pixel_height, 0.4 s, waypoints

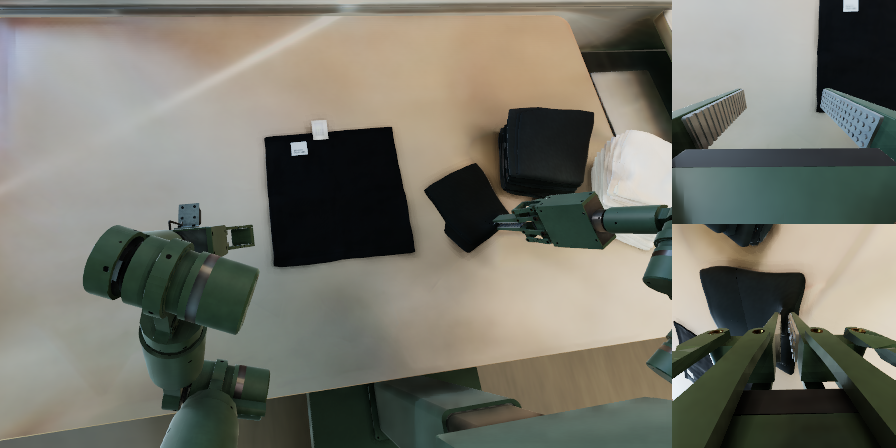R 461 729 255, -21 94 28, 57 35 -74, 9. L -140 623 170, -1 95 32, 99 -3 13, 85. Camera 774, 11 95 31, 99 -12 0

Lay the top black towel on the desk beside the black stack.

R502224040499500500491
